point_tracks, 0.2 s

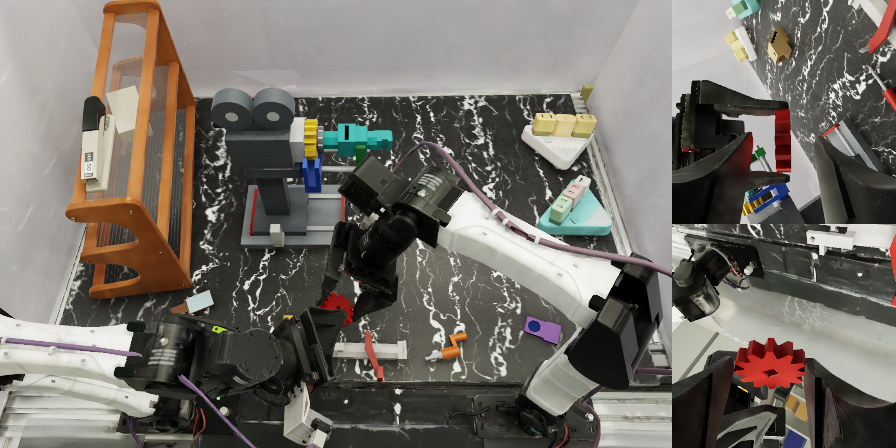R 7 119 761, -47 57 68, 88 41 25, 54. L -6 151 734, 82 0 58, -47 57 67, 45. Camera 921, -4 -52 -85
0: (382.6, 261.4, 0.680)
1: (318.8, 293.8, 0.752)
2: (361.6, 312.0, 0.770)
10: (256.7, 338.9, 0.665)
11: (321.7, 337.5, 0.756)
12: (342.6, 317.8, 0.712)

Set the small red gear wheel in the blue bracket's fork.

0: (382.6, 261.3, 0.680)
1: (331.0, 298.9, 0.757)
2: (349.9, 307.0, 0.765)
10: (256.7, 338.8, 0.668)
11: (321.9, 337.4, 0.758)
12: (342.6, 317.6, 0.714)
